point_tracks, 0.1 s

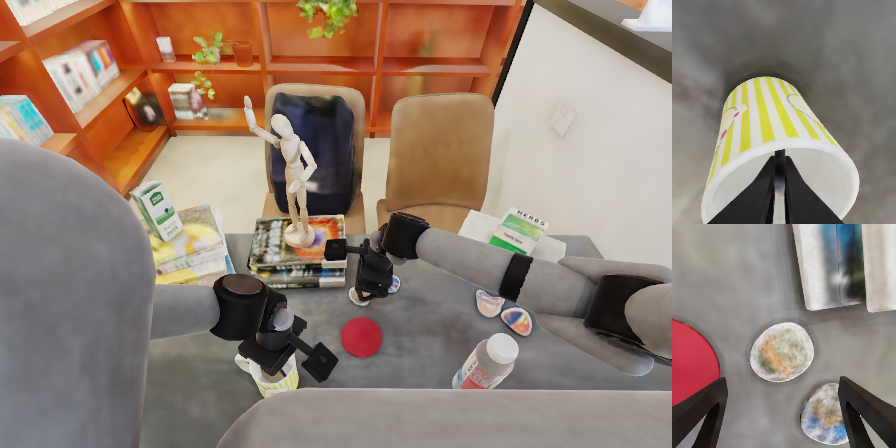R 64 132 734, -22 65 73, 14 -72 68, 70. L -109 250 587, -11 80 58, -49 47 -74, 5. Base. Camera 675, 1 -69 -72
0: (382.6, 251.7, 0.646)
1: (363.3, 301.4, 0.703)
2: (366.7, 267.1, 0.765)
10: (274.3, 322.9, 0.517)
11: (269.5, 371.3, 0.578)
12: (278.5, 360.0, 0.596)
base: (0.000, 0.000, 0.000)

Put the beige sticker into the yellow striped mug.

0: (382.7, 251.8, 0.647)
1: (363.3, 301.6, 0.703)
2: (366.7, 267.3, 0.765)
10: (275.1, 324.3, 0.520)
11: (268.3, 375.2, 0.577)
12: (281.8, 358.0, 0.605)
